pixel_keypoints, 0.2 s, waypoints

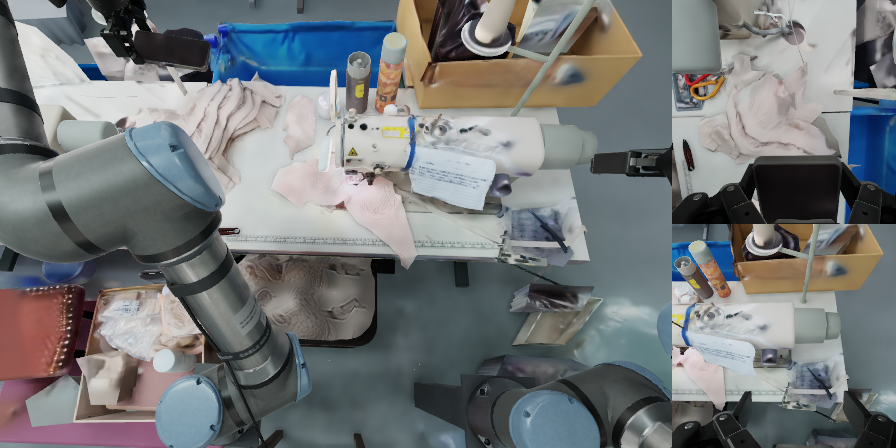R 427 -87 550, 3 -13 99, 100 2 -3, 88. L -415 -380 800, 5 35 93, 5 -93 35, 78. Camera 911, -1 -37 -93

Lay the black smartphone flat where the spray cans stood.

R858409499749412499822414500 L227185541269240527266270545
